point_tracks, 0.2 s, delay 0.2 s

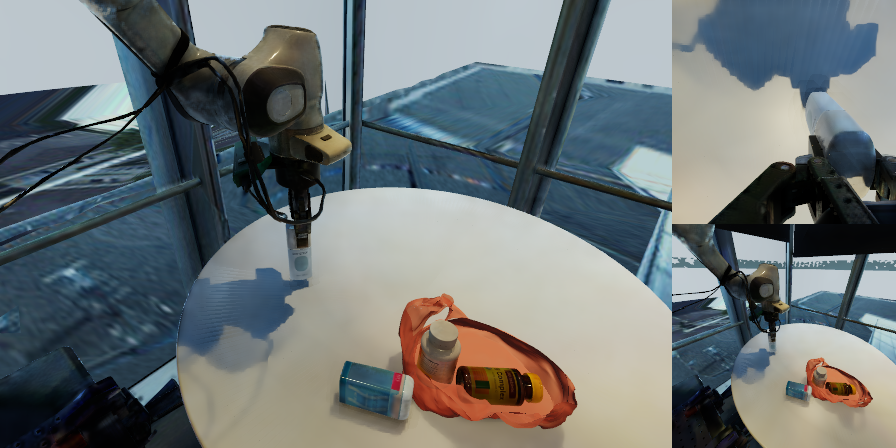R -64 23 723, -1 84 54, -18 -53 83, 29. Camera 517, 1 -85 -53
0: (298.3, 177.2, 0.659)
1: (302.8, 243.9, 0.703)
2: (299.9, 229.2, 0.743)

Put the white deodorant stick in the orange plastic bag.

0: (317.8, 122.9, 0.584)
1: (319.1, 197.4, 0.639)
2: (318.6, 191.7, 0.656)
